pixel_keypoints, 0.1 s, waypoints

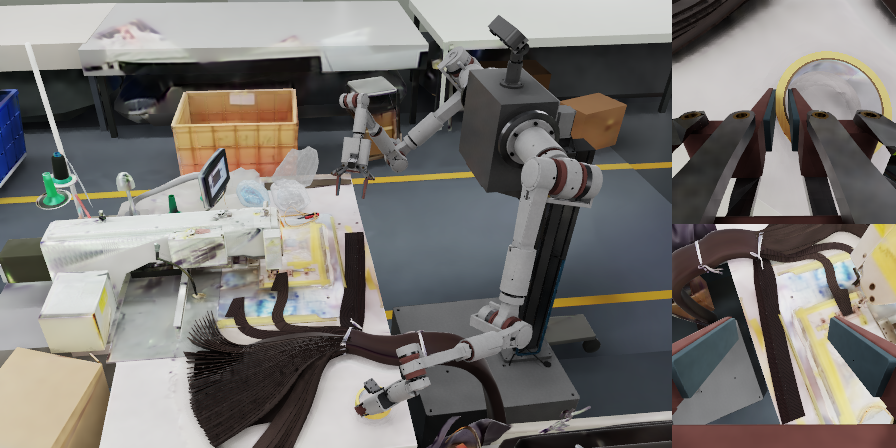R 45 -87 1912, -14 99 1, -97 -13 20, 77. L 67 472 1517, -35 42 84, 80 -34 50, 11. Base. Camera 1277, 0 -83 -56

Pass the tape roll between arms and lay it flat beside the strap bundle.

R519405500529463500497456501 L545768505528776503522782507 B500500500
